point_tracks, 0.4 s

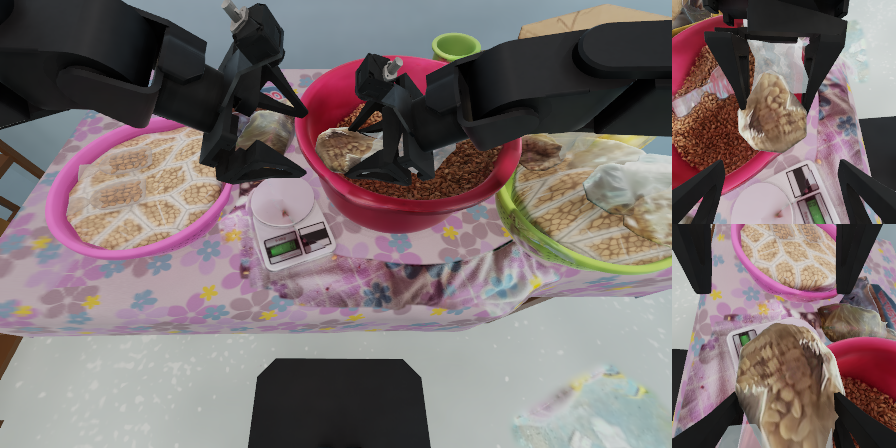R 24 -92 353, -76 15 63, 1 -97 25, 55. L -46 -97 313, 76 18 63, 0 96 -28, 77. Base. Camera 529, 1 -51 -86
0: (449.0, 115.7, 0.277)
1: (354.6, 179.9, 0.343)
2: (354.5, 127.4, 0.362)
10: (179.8, 88.4, 0.238)
11: (294.4, 178.5, 0.299)
12: (297.7, 104.7, 0.327)
base: (0.000, 0.000, 0.000)

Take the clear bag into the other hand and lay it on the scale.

0: (448.4, 118.2, 0.275)
1: (353.2, 180.7, 0.341)
2: (352.9, 131.3, 0.359)
10: (181.9, 89.4, 0.238)
11: (295.8, 179.5, 0.300)
12: (299.2, 104.7, 0.327)
